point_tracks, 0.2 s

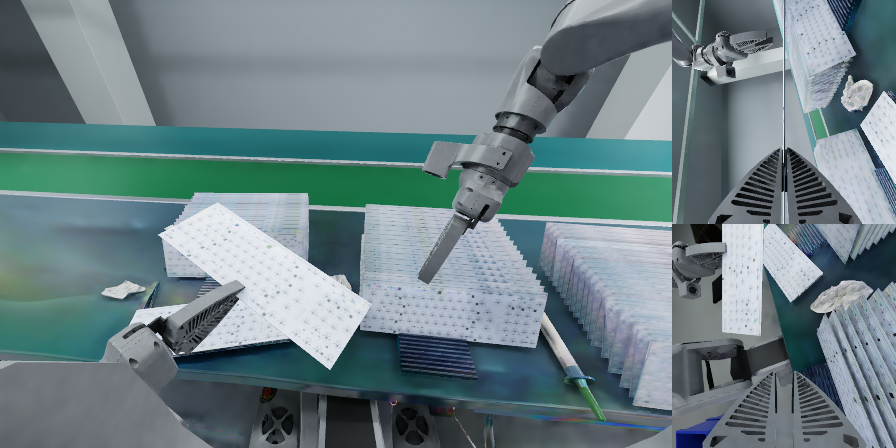R 156 82 464, -44 87 21, 34 -6 94, 21. L -161 106 430, 54 -50 68, -18 72 67, 3. Base. Camera 568, 0 -81 -59
0: (465.1, 210.0, 0.438)
1: (427.1, 275.0, 0.444)
2: (427.5, 269.5, 0.483)
10: (160.4, 352.8, 0.348)
11: (235.2, 294.7, 0.437)
12: (234.2, 286.7, 0.422)
base: (0.000, 0.000, 0.000)

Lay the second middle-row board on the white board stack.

0: (467.5, 209.5, 0.454)
1: (438.5, 275.5, 0.468)
2: (437.0, 266.8, 0.509)
10: (161.7, 356.4, 0.355)
11: (227.8, 297.7, 0.454)
12: (227.2, 290.0, 0.442)
